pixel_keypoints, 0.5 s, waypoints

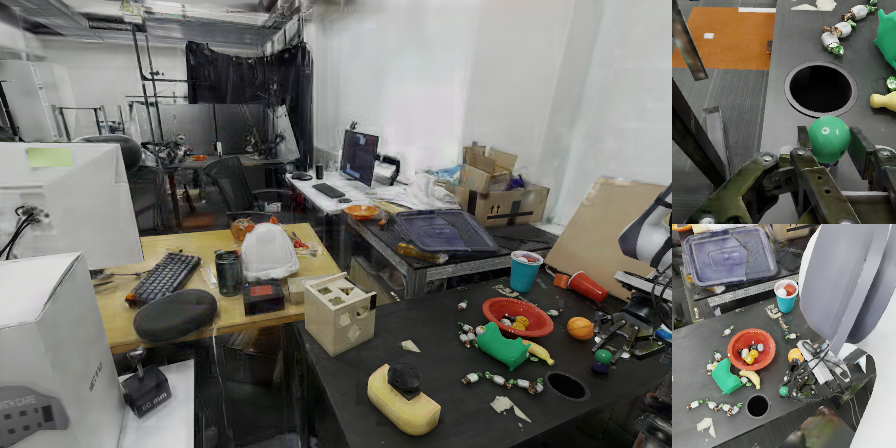R 633 306 762, -74 67 -11, -40 -30 86, 31. Camera 603, 1 -94 -35

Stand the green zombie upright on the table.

R791645514763700531754692495
